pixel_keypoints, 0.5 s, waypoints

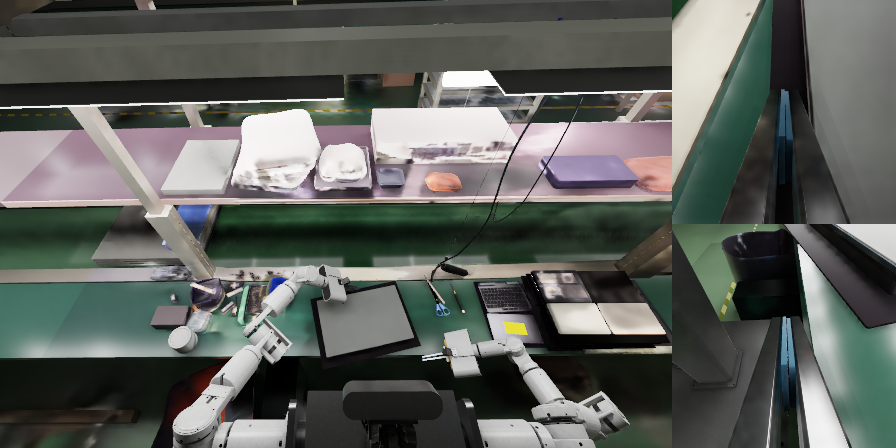R 354 529 1169, -88 31 35, -2 -77 64, 0. L 86 295 1346, 75 29 59, 21 75 -63, 0. Camera 1251, -3 -64 -77

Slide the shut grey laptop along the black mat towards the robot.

R620693500590704500589696500 L500594497520604498519598498
